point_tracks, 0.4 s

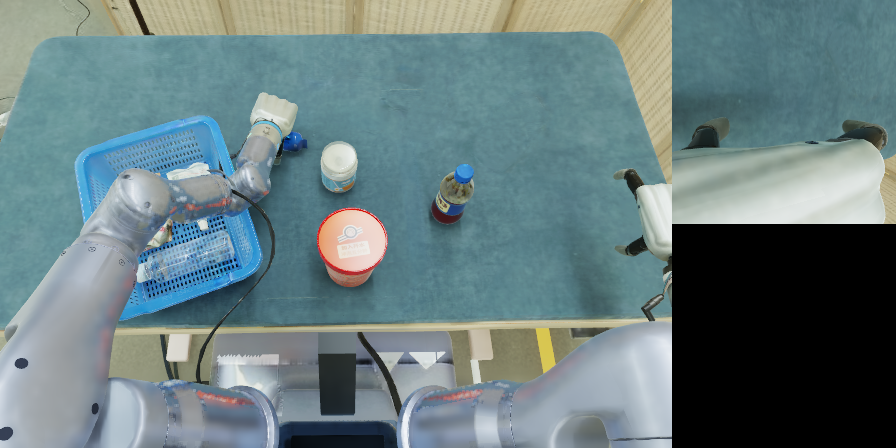R 457 -17 753, -13 -2 99, -6 -100 -3, 104, tips -5 74 138, -12 162 141, -21 84 90, -36 87 74, -51 84 64. L -115 -174 998, 12 43 90, 22 -89 39, 85, tips 13 77 134, 29 150 148, 29 83 90, 42 89 75, 56 85 62. Camera 841, 1 -43 -90
0: (687.1, 213.7, 0.634)
1: (623.5, 252.2, 0.755)
2: (620.6, 174.7, 0.752)
3: (-0.005, 0.074, 0.138)
4: (-0.012, 0.162, 0.141)
5: (-0.021, 0.084, 0.090)
6: (-0.036, 0.087, 0.074)
7: (-0.051, 0.084, 0.064)
10: (267.2, 104.6, 0.890)
11: (287.9, 121.7, 1.018)
12: (274.8, 162.5, 0.977)
13: (0.013, 0.077, 0.134)
14: (0.029, 0.150, 0.148)
15: (0.029, 0.083, 0.090)
16: (0.042, 0.089, 0.075)
17: (0.056, 0.085, 0.062)

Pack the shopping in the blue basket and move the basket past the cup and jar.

10: (267.5, 106.3, 0.894)
11: (282.3, 139.6, 1.006)
12: (279.8, 147.3, 0.998)
13: (0.009, 0.095, 0.117)
14: (0.029, 0.121, 0.145)
